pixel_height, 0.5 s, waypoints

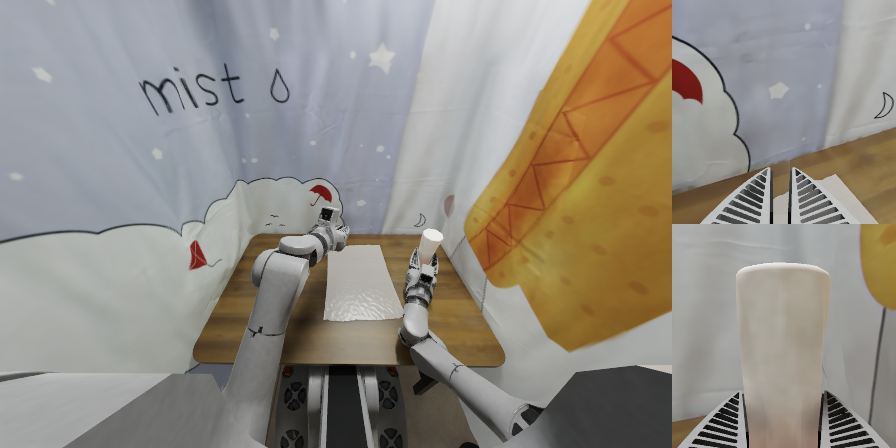R 376 593 539, 44 0 90, 90 0 -44, 63. L 28 450 535, 34 46 82, 92 0 -38, 14. Base. Camera 696, 0 63 78, 100 0 0

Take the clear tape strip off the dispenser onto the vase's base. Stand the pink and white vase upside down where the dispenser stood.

R425255101500501500535 L371228244499517501493 B500500500
